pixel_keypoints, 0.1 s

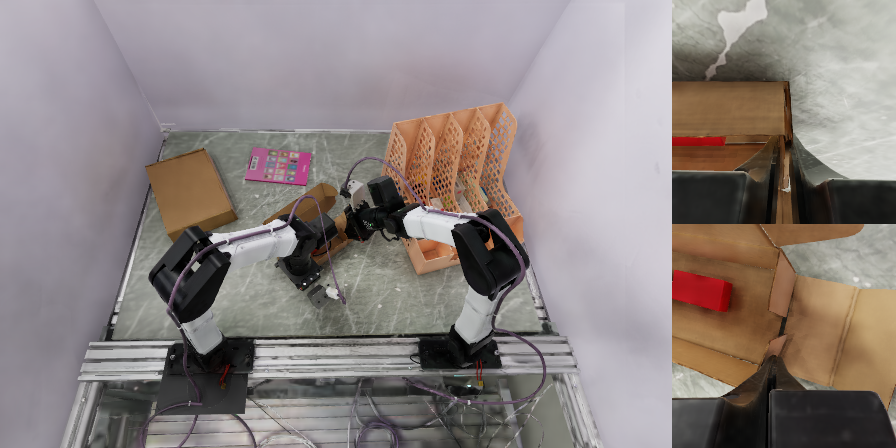R 30 27 1043, -72 9 69, 54 -55 64, 0. L -119 123 981, -6 51 86, -75 54 -38, 7. Camera 949, 4 -51 -86

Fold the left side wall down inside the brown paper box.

R542507501507516502510510502 L454538503454572504459566501
